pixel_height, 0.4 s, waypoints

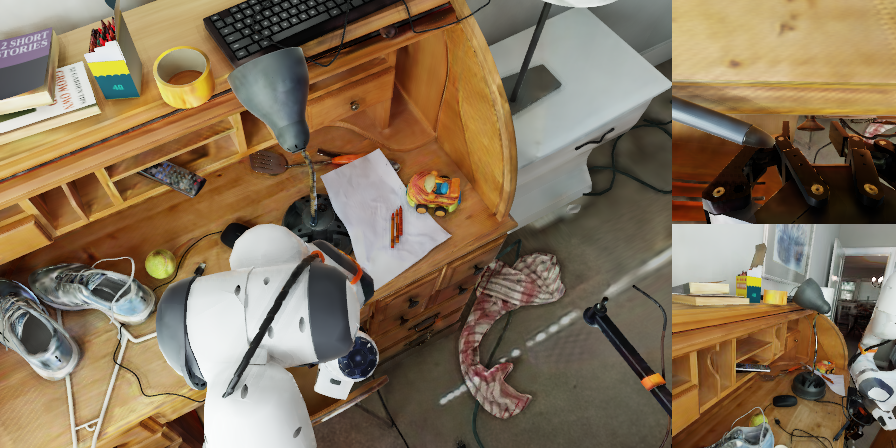R -13 1262 399, -14 92 36, 88 -5 48, 50. Camera 1311, 0 87 49, 100 0 0

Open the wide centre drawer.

R330344049500500500456
